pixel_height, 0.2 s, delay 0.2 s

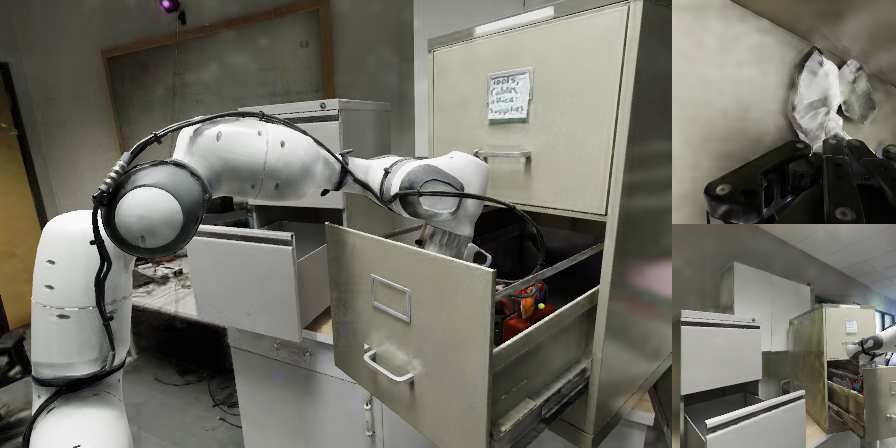R 115 391 644, -33 94 -8, -82 -24 52, 0. Camera 602, -1 24 97, 100 6 0

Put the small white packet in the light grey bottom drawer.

R411339214496505502501
